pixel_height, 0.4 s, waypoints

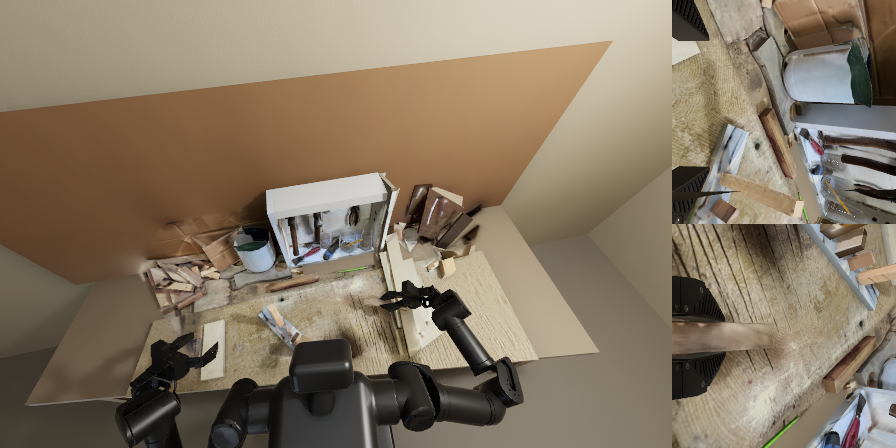R 185 1142 461, -72 68 13, 18 0 98, 30. L -519 1011 280, 27 59 76, 95 -3 -31, 108. Camera 1244, -2 77 63, 100 3 0

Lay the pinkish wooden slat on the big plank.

R363305084500498500470
